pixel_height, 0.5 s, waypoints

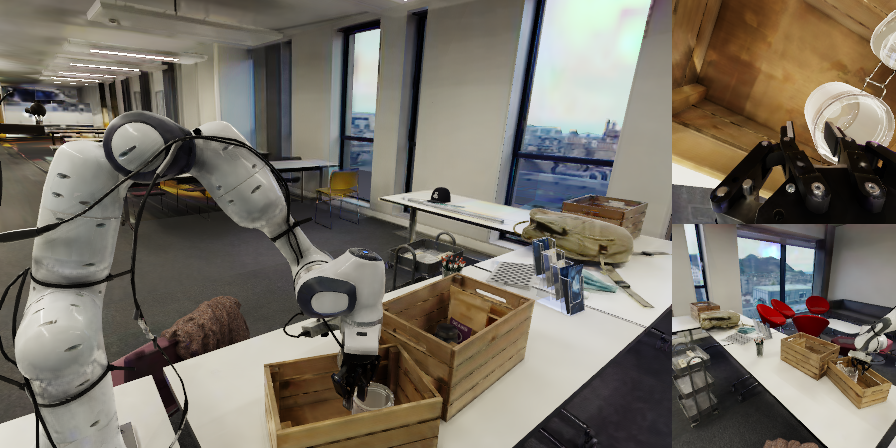R 58 593 712, -2 100 -1, 72 2 69, 39. Camera 705, 1 26 97, 100 -3 0

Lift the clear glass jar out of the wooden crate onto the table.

R359411080501500498501
